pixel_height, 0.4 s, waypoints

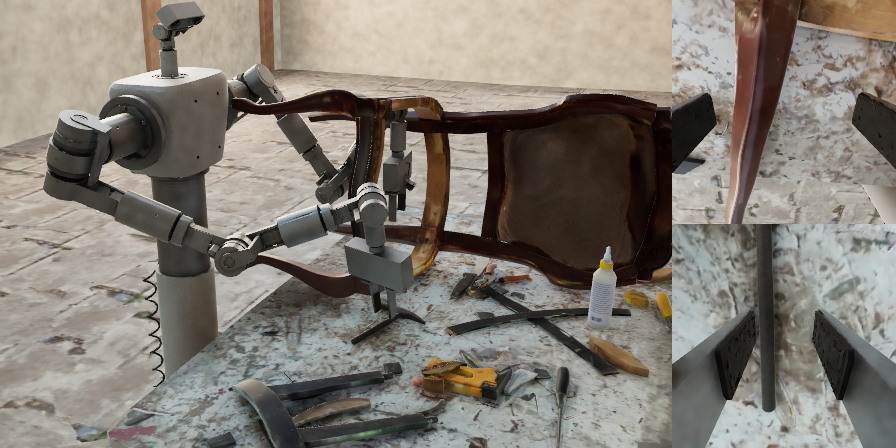R 119 809 1613, 14 98 17, 75 1 -66, 38. L 185 731 2108, 2 100 0, -34 1 -94, 94. Camera 874, 0 34 94, 100 0 0

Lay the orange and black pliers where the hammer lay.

R387311067501502498499 L397212143500500500500
